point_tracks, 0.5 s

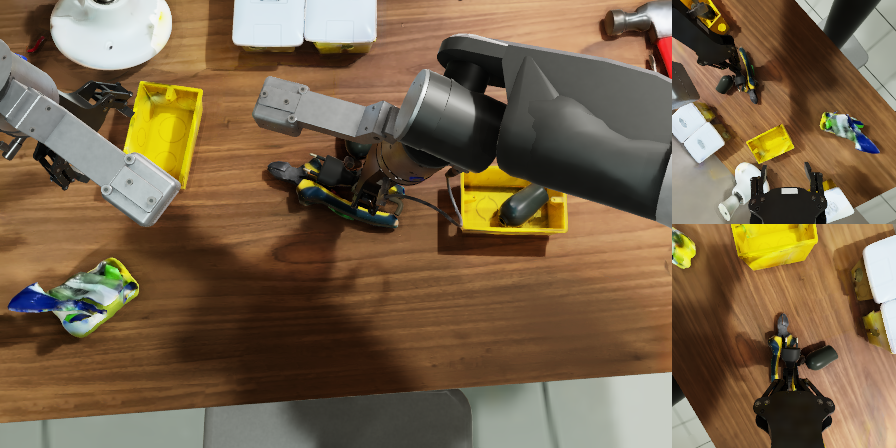R 30 -46 853, -22 14 97, 36 -91 22, 9. L -233 -82 768, 12 11 99, -58 81 -2, 70. Camera 850, -1 -24 -97
0: (394.4, 157.8, 0.738)
1: (358.3, 194.1, 0.850)
2: (367.4, 170.9, 0.857)
10: (40.6, 110.0, 0.650)
11: (73.7, 178.4, 0.767)
12: (127.8, 104.5, 0.769)

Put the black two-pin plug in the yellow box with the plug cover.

0: (397.5, 142.4, 0.697)
1: (359.7, 179.7, 0.810)
2: (366.5, 162.7, 0.815)
10: (40.6, 109.9, 0.650)
11: (73.6, 178.3, 0.767)
12: (127.7, 104.3, 0.769)
